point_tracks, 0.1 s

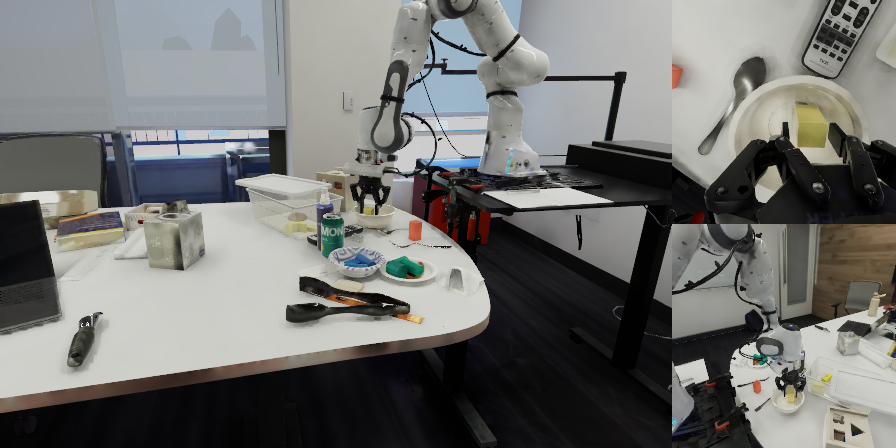R 115 -43 1481, 0 95 31, -90 -13 41, 50. Camera 476, 0 -95 -31
0: (370.2, 177.0, 1.443)
1: (379.0, 212.7, 1.467)
2: (360.0, 210.3, 1.495)

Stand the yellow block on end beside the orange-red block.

0: (370.2, 177.5, 1.445)
1: (378.9, 213.2, 1.468)
2: (359.9, 210.7, 1.497)
